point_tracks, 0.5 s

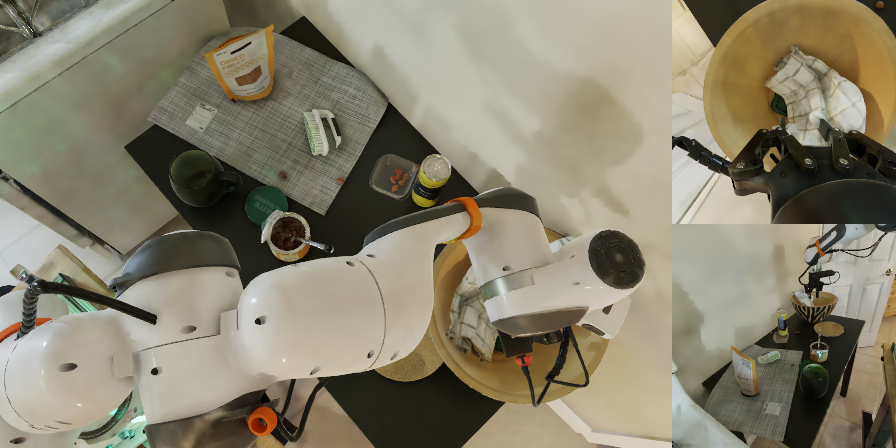R 312 140 950, 0 30 95, -21 -93 30, 59. Camera 1104, 0 -30 -95
0: (547.2, 294.3, 0.836)
1: (528.9, 330.5, 0.939)
2: (514.5, 285.0, 0.962)

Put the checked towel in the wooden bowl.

0: (549.1, 296.4, 0.832)
1: (533.7, 341.7, 0.930)
2: (513.7, 278.4, 0.963)
